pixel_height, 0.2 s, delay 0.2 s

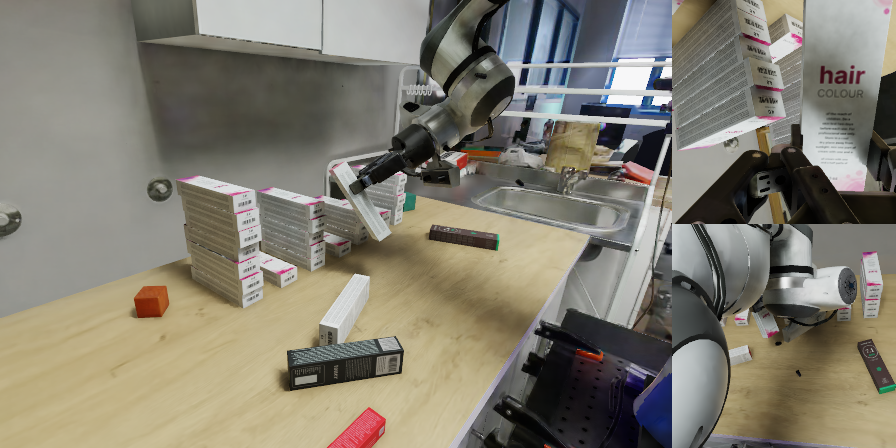R 37 177 669, -81 52 -26, 16 -24 -96, 46. Camera 365, 1 35 94, 100 -2 0

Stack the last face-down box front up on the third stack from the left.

R323169214496534447460
